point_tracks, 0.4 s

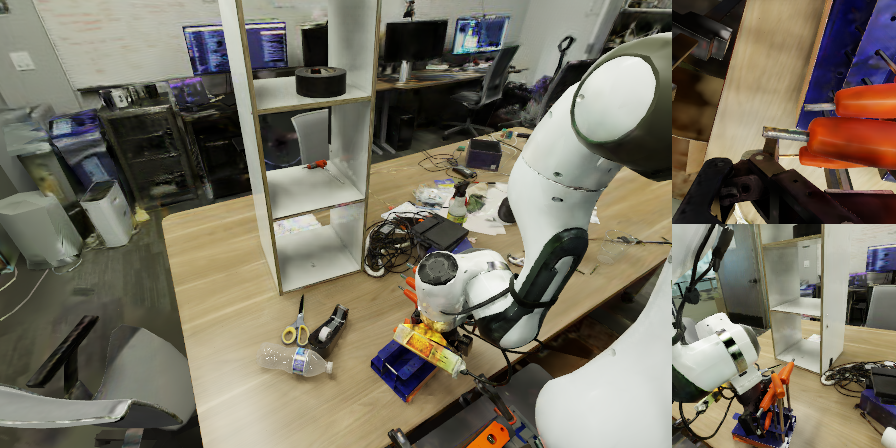R 267 303 820, 25 66 71, -76 -32 57, 70. Camera 832, 0 -81 -59
0: (440.4, 322.2, 0.735)
1: (458.4, 353.2, 0.794)
2: (425.1, 334.3, 0.845)

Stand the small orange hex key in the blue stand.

0: (440.2, 322.3, 0.736)
1: (455.8, 351.9, 0.798)
2: (427.1, 335.5, 0.843)
